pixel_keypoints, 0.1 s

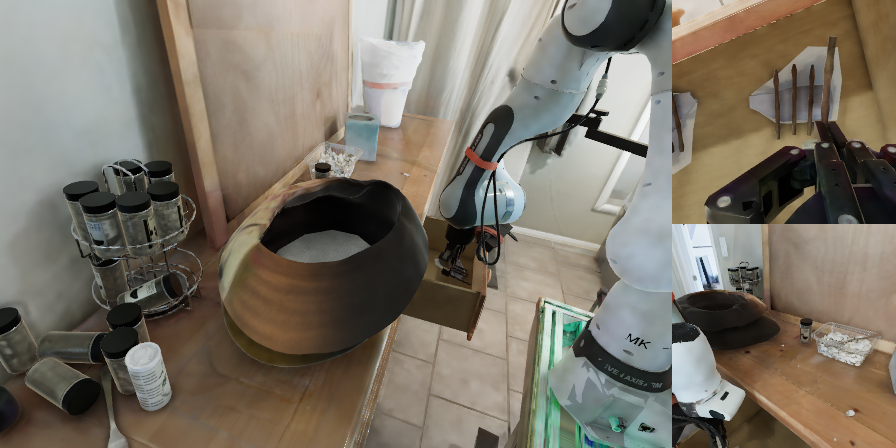R 306 129 1041, -8 84 54, -65 36 -67, 4. Camera 789, 6 -85 -53

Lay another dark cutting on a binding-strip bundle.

R613545545603591541601595546
